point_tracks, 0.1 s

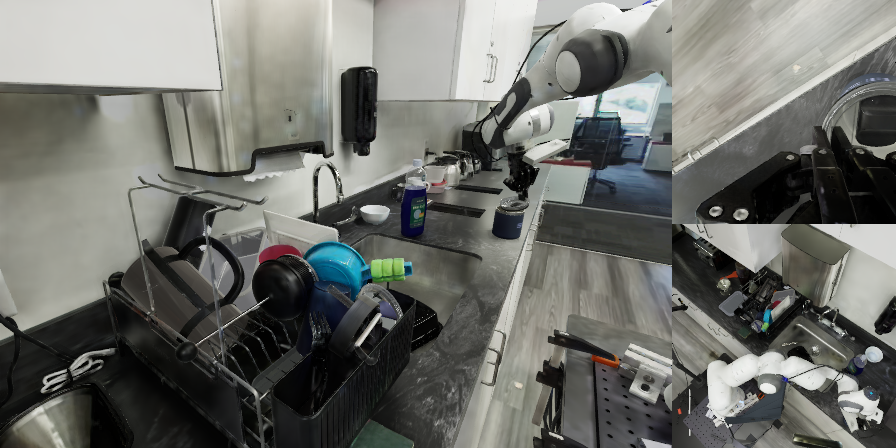R 635 -95 1103, 31 86 40, -89 41 -20, 9. Camera 437, -1 -94 -34
0: (520.3, 162.8, 1.055)
1: (526.4, 194.3, 1.106)
2: (519.9, 197.7, 1.100)

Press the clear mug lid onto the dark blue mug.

0: (515.2, 165.4, 1.062)
1: (519.9, 196.9, 1.115)
2: (515.4, 199.2, 1.111)
